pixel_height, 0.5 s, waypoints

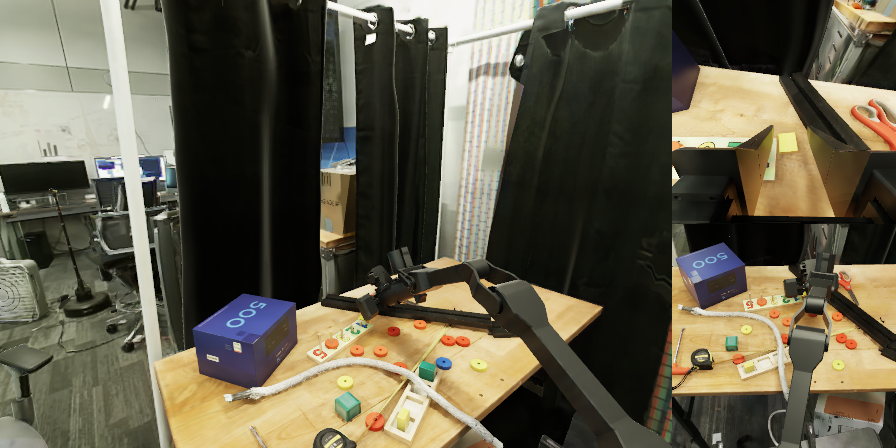R 75 482 890, -61 56 57, 68 0 73, 40. Camera 541, -1 25 97, 100 3 0

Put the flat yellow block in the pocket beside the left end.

R366307051499499500476
